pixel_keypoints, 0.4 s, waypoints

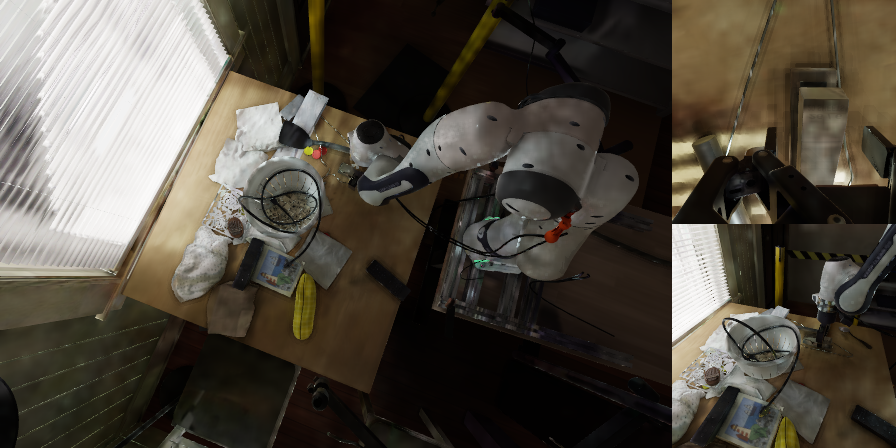R 86 -165 1109, 1 18 98, -51 85 -15, 65. Camera 1101, 1 -16 -99

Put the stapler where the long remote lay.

R526412507529413507516447506
